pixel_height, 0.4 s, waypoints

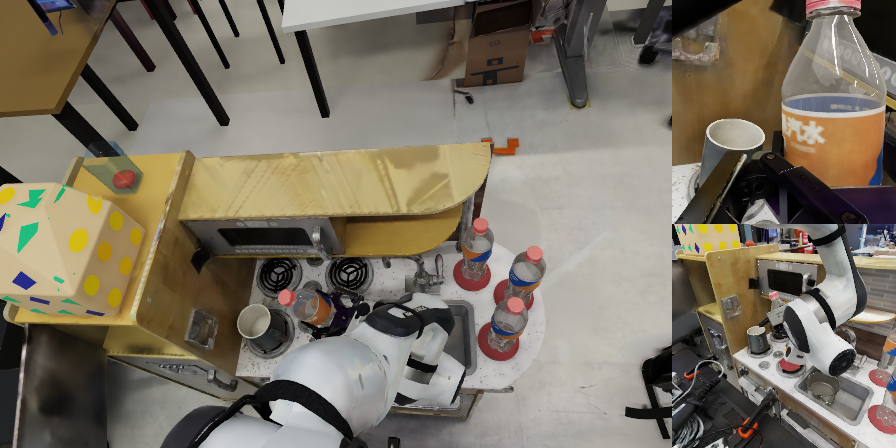R -233 910 330, -83 16 54, 49 -24 83, 65. Camera 1141, -17 85 50, 98 19 0

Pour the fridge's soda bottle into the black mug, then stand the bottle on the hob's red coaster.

R324306213491497536460
